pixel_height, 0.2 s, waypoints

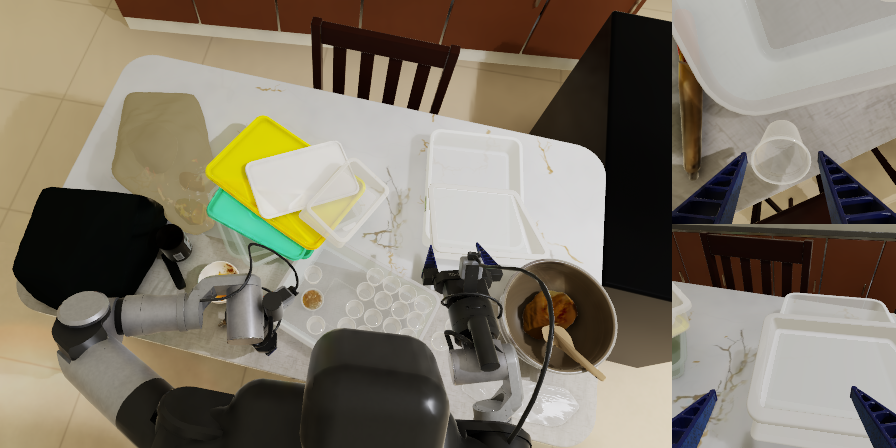R 286 1046 376, -4 28 96, 100 -3 5, 103. L -163 1176 196, 0 100 1, 69 1 -72, 57. Camera 1218, 2 92 38, 100 -2 0

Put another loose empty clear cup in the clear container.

L258338035500500500495
